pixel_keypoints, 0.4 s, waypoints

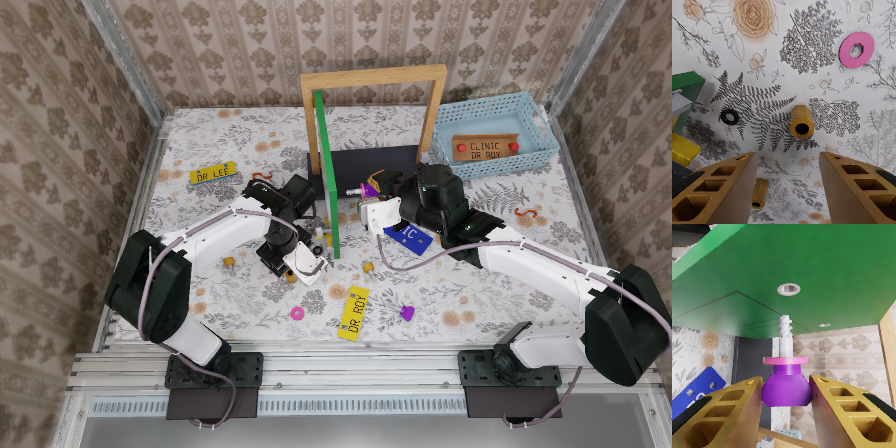R 77 -69 873, -65 -35 67, -8 -85 -52, 33. L -100 80 956, 8 46 88, -68 67 -29, 47. Camera 950, -3 -49 -87

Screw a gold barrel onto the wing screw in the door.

R583475497537454489536441509 L443519493438574489464540495
